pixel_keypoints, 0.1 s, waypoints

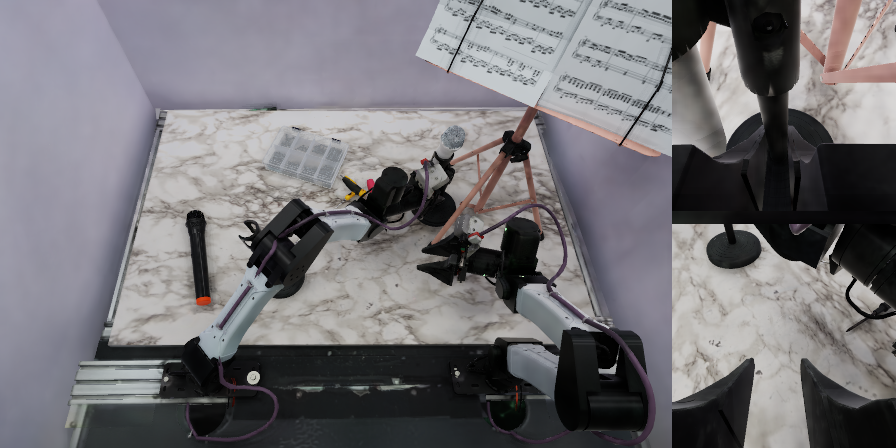R 193 74 933, -94 -18 30, 32 -82 48, 40. L 256 -70 1070, 89 -28 36, 42 81 -41, 15. Camera 963, 0 -50 -87

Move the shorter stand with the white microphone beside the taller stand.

R646569501585567502590535498 L549456450594433449589424443
